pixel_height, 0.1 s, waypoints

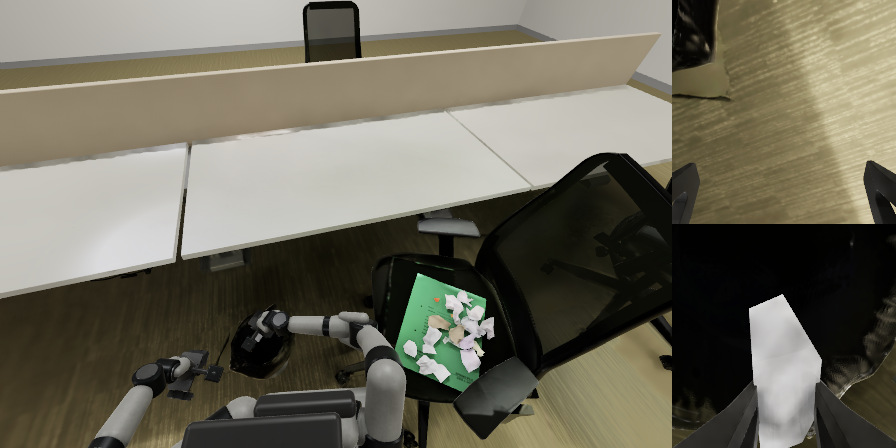R -300 1155 491, -25 95 16, -84 -30 45, 28. L -444 1006 265, 1 100 0, -11 0 -99, 89. Camera 1466, 0 73 68, 100 0 0

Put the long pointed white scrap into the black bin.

R260330308501501503472 L197380460499500500500
